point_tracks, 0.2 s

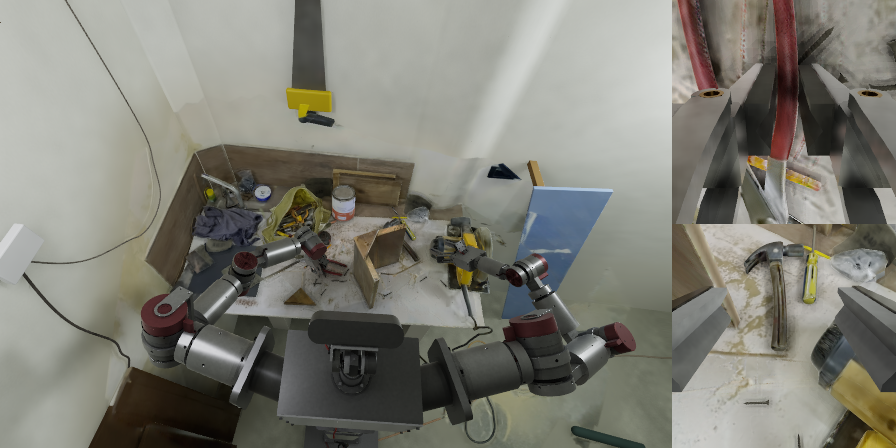R 398 87 1381, -40 -20 90, 85 -45 28, 59. L -61 194 1554, 15 45 88, -41 84 -36, 13. Camera 1441, -1 -53 -85
0: (461.5, 255.2, 1.273)
1: (431.4, 251.4, 1.370)
2: (447.3, 241.9, 1.392)
10: (316.3, 258.6, 1.449)
11: (320.2, 272.2, 1.548)
12: (323.5, 265.5, 1.560)

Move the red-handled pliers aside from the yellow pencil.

0: (461.8, 255.3, 1.275)
1: (431.7, 251.4, 1.372)
2: (447.8, 241.8, 1.394)
10: (316.3, 258.8, 1.448)
11: (320.9, 271.1, 1.550)
12: (322.9, 267.0, 1.557)
